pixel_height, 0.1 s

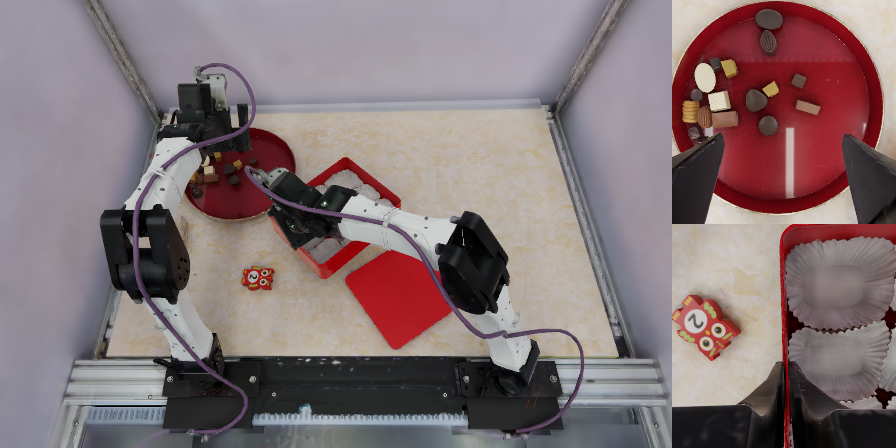R -126 844 442, -45 80 39, 75 11 65, 3. L -281 780 666, 2 66 75, 100 -1 -2, 88. Camera 959, -3 87 49, 100 3 0

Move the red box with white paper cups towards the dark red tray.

R283229136508506505497 L227140179500500500501
